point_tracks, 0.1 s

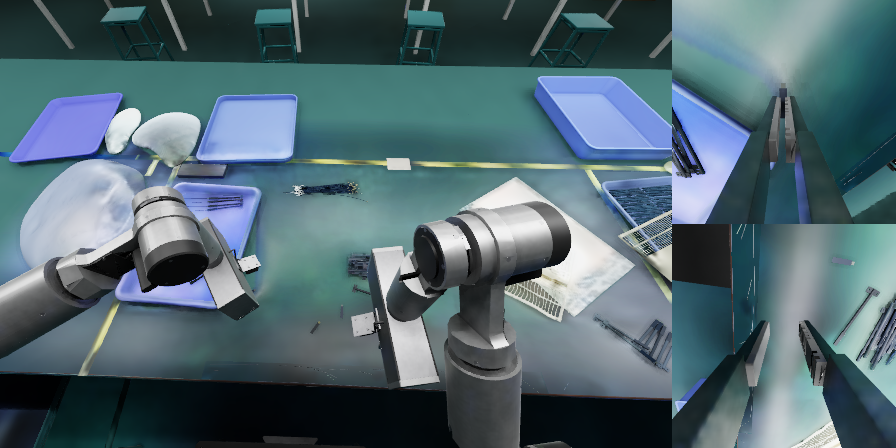R 78 193 461, 0 55 83, -11 -83 55, 24. L -187 144 561, 3 53 85, 56 70 -45, 4. Camera 584, 0 -55 -83
0: (393.7, 317.8, 0.361)
1: (383.8, 349.7, 0.449)
2: (378.6, 322.5, 0.473)
10: (225.0, 270.9, 0.459)
11: (249.4, 297.1, 0.556)
12: (244.7, 287.8, 0.567)

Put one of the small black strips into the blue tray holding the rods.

0: (393.8, 317.8, 0.361)
1: (384.0, 349.8, 0.449)
2: (378.7, 322.2, 0.473)
10: (204.2, 261.8, 0.453)
11: (231.4, 289.7, 0.550)
12: (227.8, 282.0, 0.559)
